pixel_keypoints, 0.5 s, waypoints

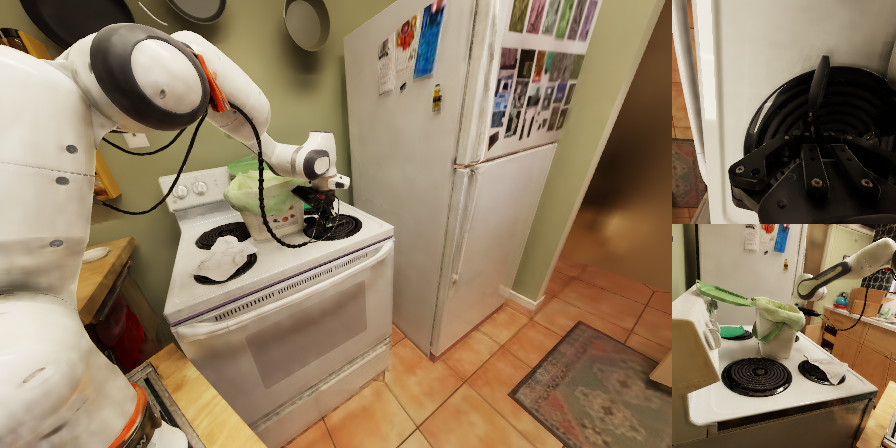R -37 15 836, 2 86 51, -59 -40 70, 7. Camera 392, -9 -90 -43

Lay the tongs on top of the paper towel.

R490449433493497442491495433
